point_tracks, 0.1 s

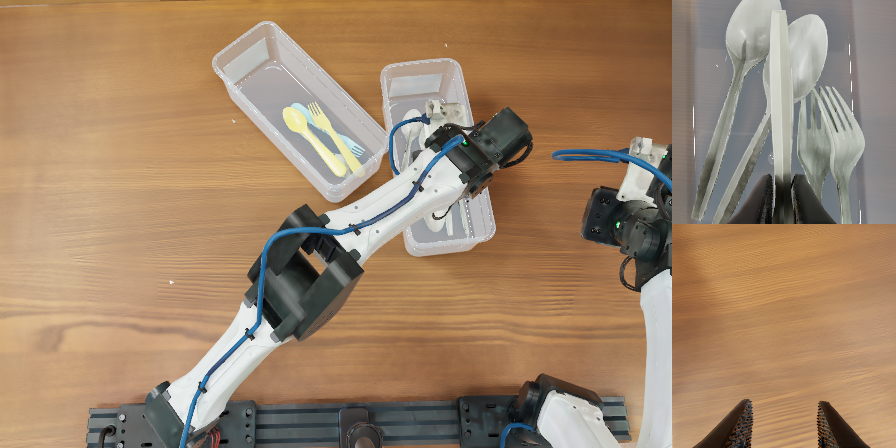R 373 -20 774, 16 -22 96, 97 21 -11, 30. L 163 -93 924, -4 -17 98, 100 -8 2, 10. Camera 903, 0 -31 -95
0: (641.9, 229.5, 0.658)
1: (591.2, 205.8, 0.776)
2: (628.7, 213.3, 0.771)
10: (454.1, 172.8, 0.806)
11: (445.3, 165.9, 0.925)
12: (427.2, 167.2, 0.924)

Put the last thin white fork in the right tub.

0: (641.8, 229.6, 0.658)
1: (590.9, 205.8, 0.777)
2: (628.8, 213.4, 0.771)
10: (449.2, 165.8, 0.808)
11: (436.1, 156.2, 0.925)
12: (424.0, 157.4, 0.924)
